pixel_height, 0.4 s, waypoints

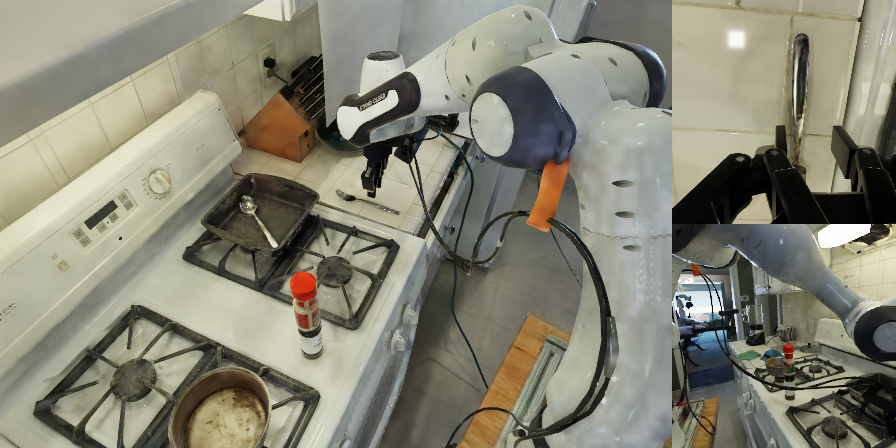R 98 716 829, 1 100 -1, -40 -1 -92, 39. Camera 783, 0 71 70, 100 0 0

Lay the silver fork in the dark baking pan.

R373202017502500501501
